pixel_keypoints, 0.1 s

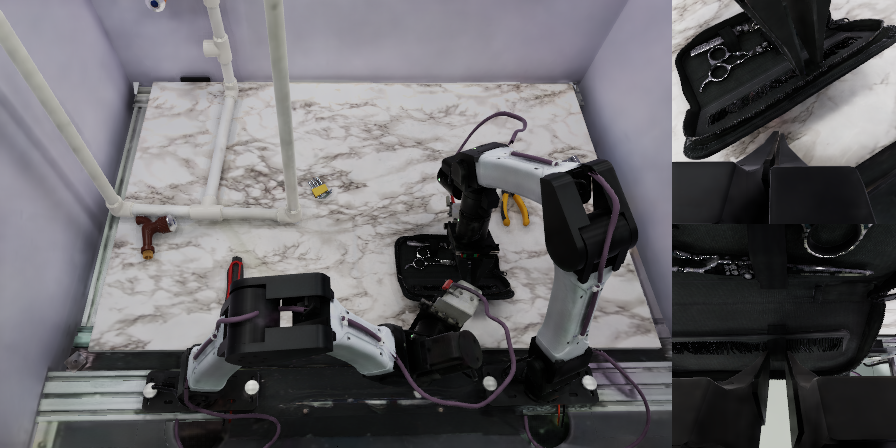R 257 113 965, 0 82 57, 100 -2 2, 16. L 196 169 950, 42 -48 77, 87 46 -19, 0. Camera 942, 1 -50 -86

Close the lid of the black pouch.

R641511495626587494637587494 L592688493617628490607620492
